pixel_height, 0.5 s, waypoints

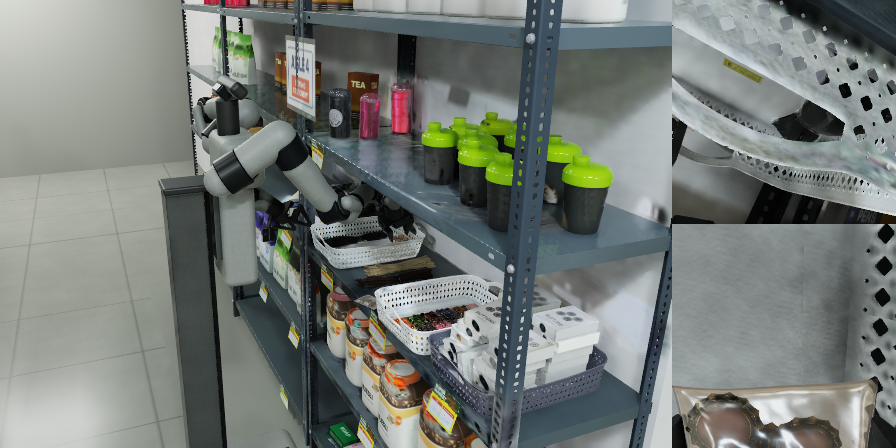R 211 760 1967, 20 93 32, 88 -31 36, 55. L -114 699 1897, 73 63 26, -59 41 70, 89. Camera 815, 0 34 94, 100 0 0

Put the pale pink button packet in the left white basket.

R398241035499499503483
